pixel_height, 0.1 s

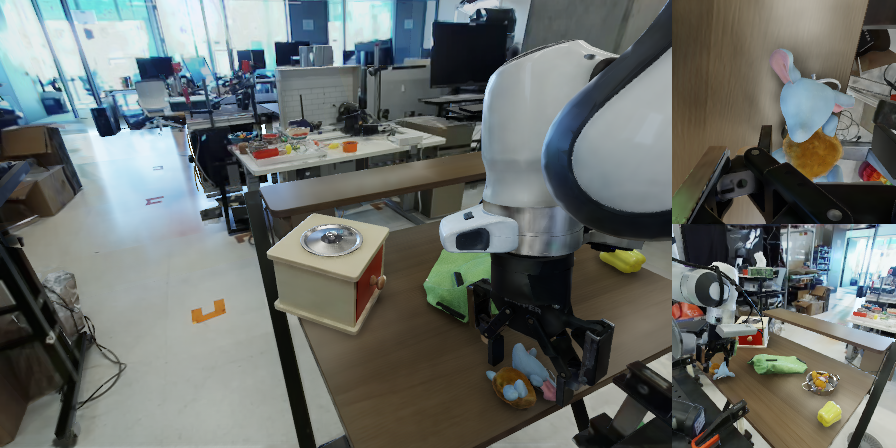R 213 342 258, 11 97 -19, 50 -22 -84, 76. Camera 370, -2 46 89, 100 3 0

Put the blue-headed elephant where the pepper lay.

R523376022502500499501
